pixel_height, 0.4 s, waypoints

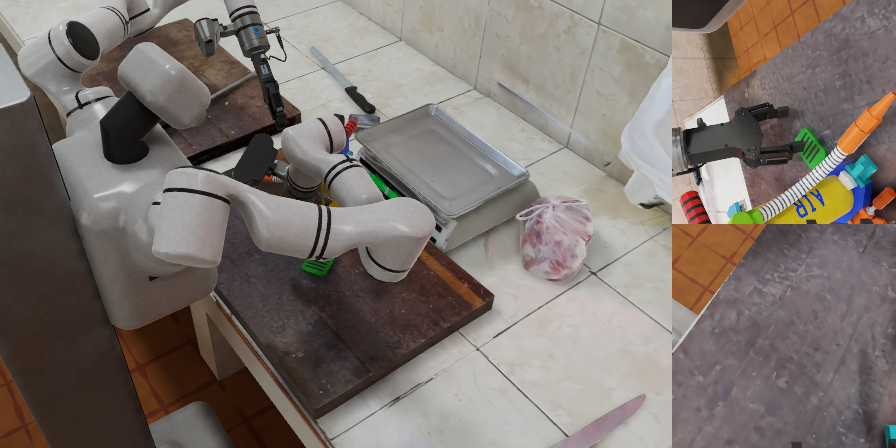R -89 890 945, -19 91 38, 39 -28 88, 61. L -106 775 1127, 34 63 -70, -14 77 62, 34. Camera 1010, 0 68 73, 100 0 0

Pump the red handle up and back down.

R290230116516425468501 L306110265490474517500
